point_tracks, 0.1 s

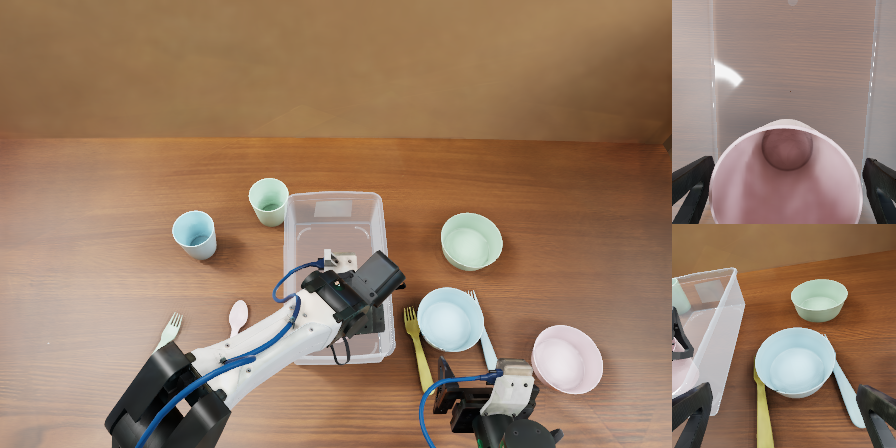R 210 217 785, -7 -64 77, 98 8 16, 96. L 2 154 887, -5 16 99, 100 -4 6, 95. Camera 933, 2 -48 -88
0: (498.5, 442.2, 0.693)
1: (437.7, 365.0, 0.776)
2: (509.2, 367.8, 0.794)
10: (341.8, 314.6, 0.769)
11: (370.4, 311.7, 0.890)
12: (304.0, 315.2, 0.884)

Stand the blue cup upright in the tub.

0: (498.5, 442.2, 0.693)
1: (437.7, 364.9, 0.775)
2: (509.2, 367.8, 0.794)
10: (342.9, 310.1, 0.753)
11: (373.5, 306.1, 0.874)
12: (305.6, 310.2, 0.870)
